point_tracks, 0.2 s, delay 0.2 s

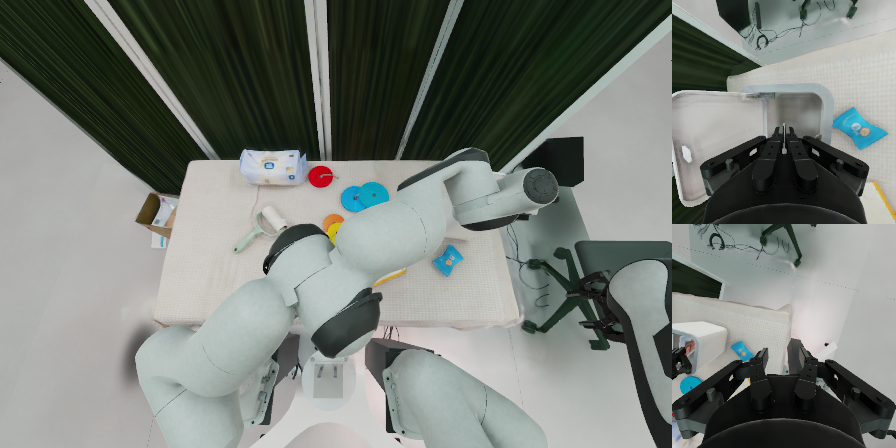R 537 185 560, 0 37 93, 17 92 -36, 50. L 430 -55 804, 14 5 99, -13 99 -3, 2. Camera 889, 0 -36 -93
0: (643.1, 304.5, 0.448)
1: (573.9, 292.5, 0.573)
2: (590.4, 325.7, 0.547)
10: (490.7, 201.2, 0.685)
11: (472.8, 209.9, 0.804)
12: (473.6, 203.1, 0.804)

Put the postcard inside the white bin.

0: (643.2, 304.5, 0.448)
1: (573.9, 292.5, 0.573)
2: (590.5, 325.7, 0.547)
10: (490.3, 201.3, 0.687)
11: (472.5, 212.0, 0.805)
12: (473.9, 200.8, 0.806)
